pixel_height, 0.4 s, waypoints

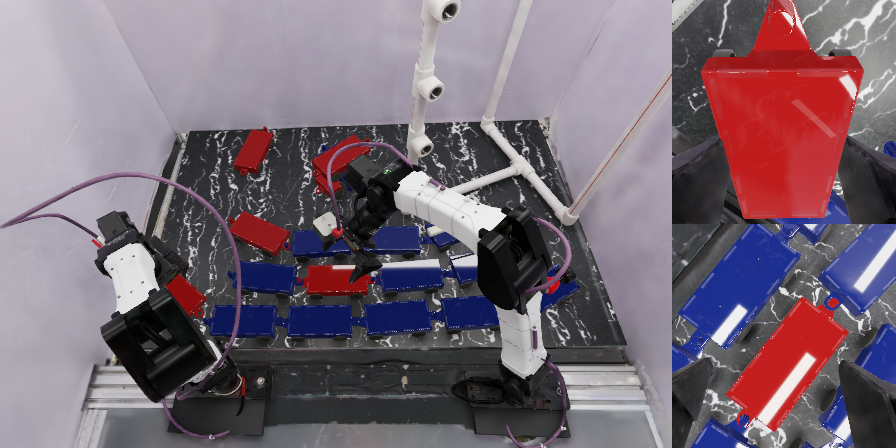R -34 783 399, -67 59 -46, -59 -5 80, 91. L -428 848 381, -25 93 25, 62 -5 79, 71. Camera 939, -4 84 53, 100 5 0

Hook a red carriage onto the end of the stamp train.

R341267163491499501501 L168285083503501501487
